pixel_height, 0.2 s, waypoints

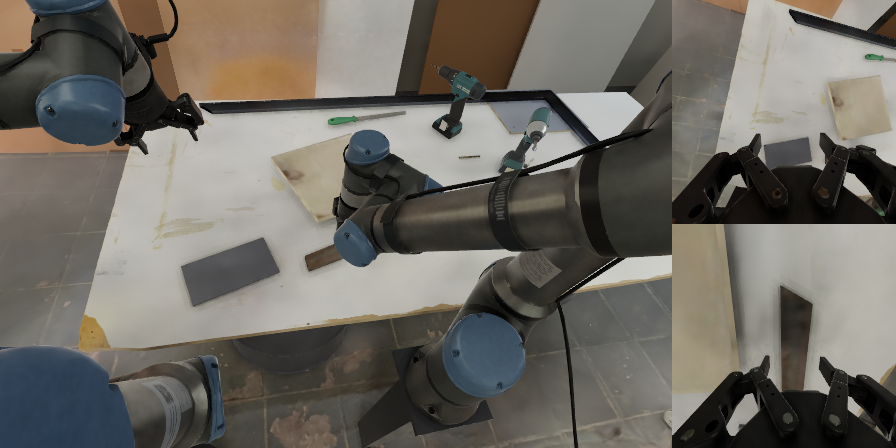R 96 714 493, 0 100 0, 47 0 -88, 76. L -275 461 525, 3 95 31, 93 -14 35, 88. Camera 748, 7 79 61, 100 -9 0

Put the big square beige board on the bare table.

R355208105503447510511 L227152229492493491500
